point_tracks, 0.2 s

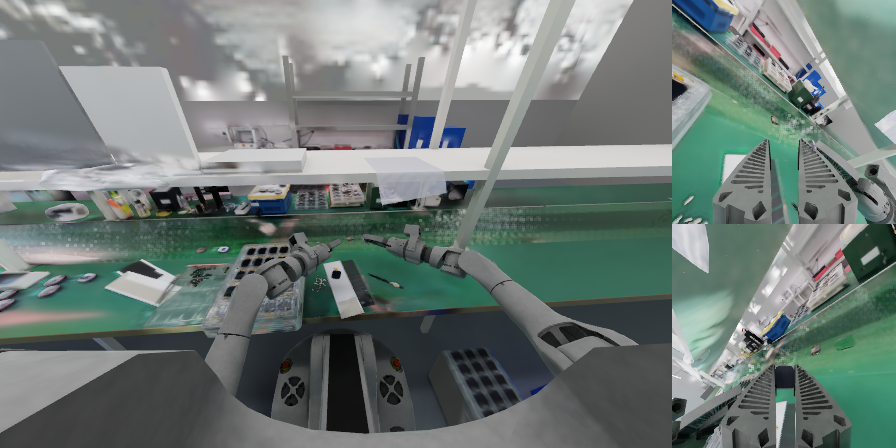R 138 63 820, -72 -17 67, 57 41 71, 33. L -8 90 772, 45 -13 88, 68 -59 -43, 50. Base. Camera 594, -1 -86 -52
0: (393.1, 245.3, 0.739)
1: (364.9, 236.3, 0.801)
2: (370.4, 240.6, 0.838)
10: (318.5, 254.0, 0.666)
11: (339.9, 241.3, 0.757)
12: (328.3, 250.5, 0.788)
base: (0.000, 0.000, 0.000)

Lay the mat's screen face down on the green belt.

0: (389.6, 243.9, 0.741)
1: (363.0, 233.2, 0.807)
2: (367.3, 238.4, 0.839)
10: (317.4, 251.7, 0.672)
11: (338.8, 237.2, 0.759)
12: (328.8, 247.9, 0.792)
